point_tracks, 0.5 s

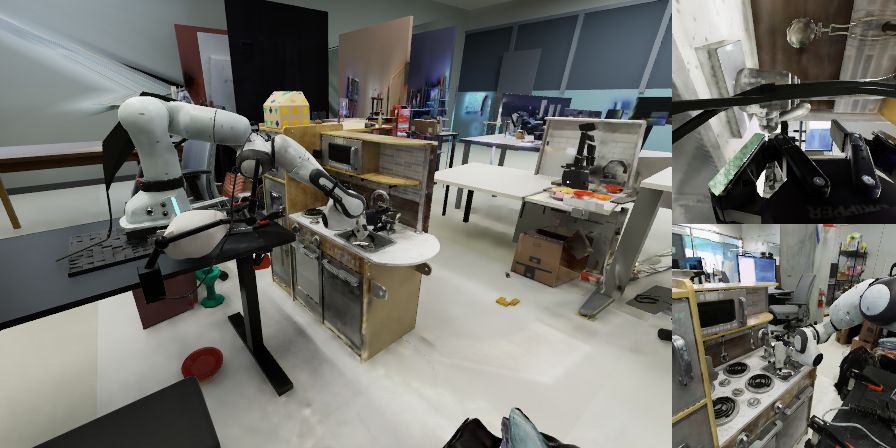R 263 -34 1399, 90 -6 42, 9 -94 -33, 55. Camera 590, 0 -93 -38
0: (371.0, 217.8, 1.348)
1: (392.3, 224.2, 1.411)
2: (394.8, 208.6, 1.387)

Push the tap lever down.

0: (371.0, 217.1, 1.350)
1: (392.1, 223.7, 1.414)
2: (394.7, 208.2, 1.390)
